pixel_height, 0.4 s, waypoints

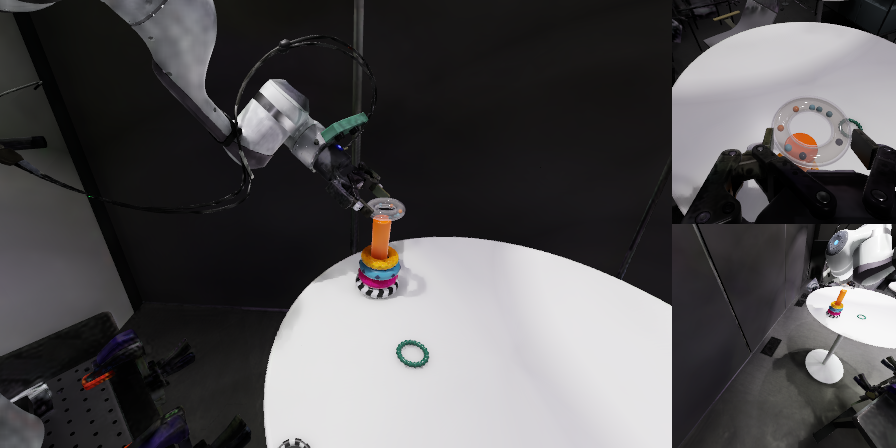R 89 303 636, 72 56 -41, -50 1 -87, 81. Camera 528, -1 48 88, 100 1 0

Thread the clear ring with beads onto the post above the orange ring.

R379207219499504501481
